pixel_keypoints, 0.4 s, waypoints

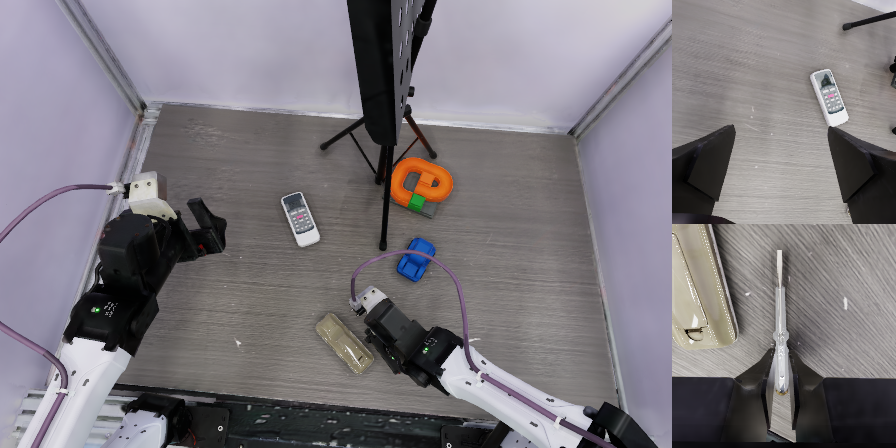R 115 260 842, -21 14 97, 77 -58 25, 13. L -248 0 734, 9 -61 79, 97 -13 -21, 87. Camera 892, 1 -40 -92

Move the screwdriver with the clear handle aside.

R596696469566685475574676471 L335570500
